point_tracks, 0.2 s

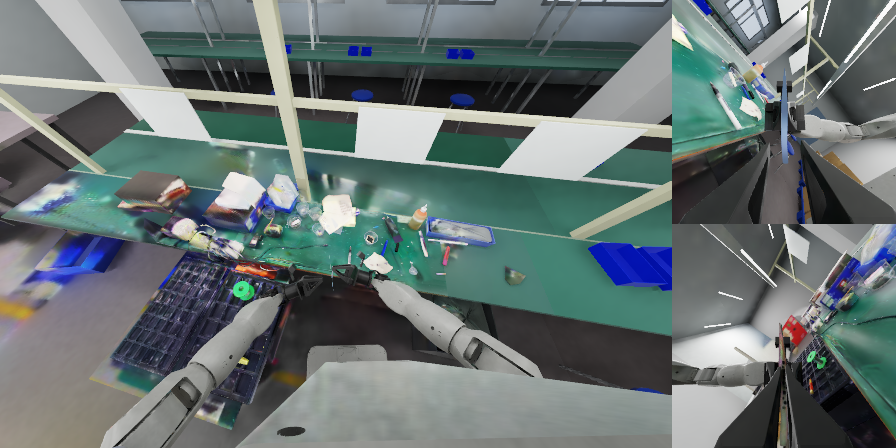R -4 189 793, -95 -31 -6, -6 -1 100, 6. L -68 235 789, 93 -36 6, 7 2 -100, 36. Base. Camera 896, -1 -56 -83
0: (361.7, 277.2, 0.800)
1: (335.1, 269.5, 0.780)
2: (334.8, 268.0, 0.806)
10: (292.8, 290.8, 0.781)
11: (319.8, 282.1, 0.761)
12: (320.0, 277.9, 0.816)
base: (0.000, 0.000, 0.000)

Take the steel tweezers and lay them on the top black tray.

0: (361.6, 277.1, 0.799)
1: (334.9, 269.2, 0.782)
2: (334.7, 268.1, 0.802)
10: (293.0, 290.9, 0.781)
11: (320.0, 282.3, 0.760)
12: (320.2, 278.0, 0.816)
